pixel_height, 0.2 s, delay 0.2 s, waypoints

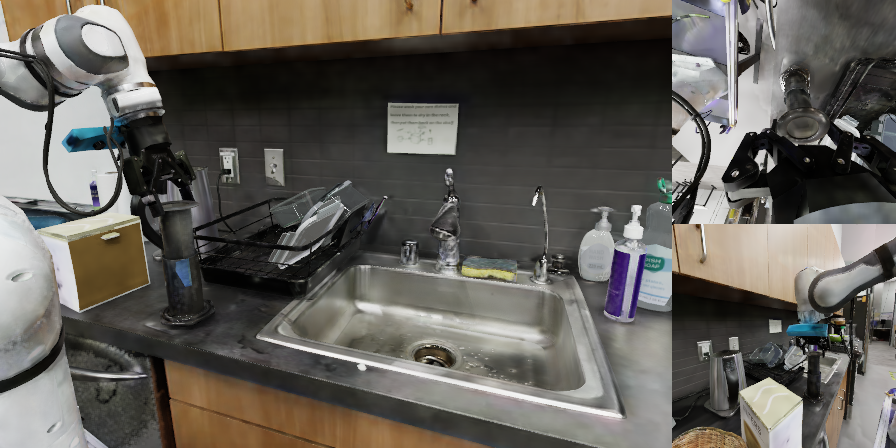R -289 174 714, 29 95 -12, 27 3 96, 85. Camera 386, 0 27 96, 100 2 0

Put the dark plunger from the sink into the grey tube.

R179236166501499500461
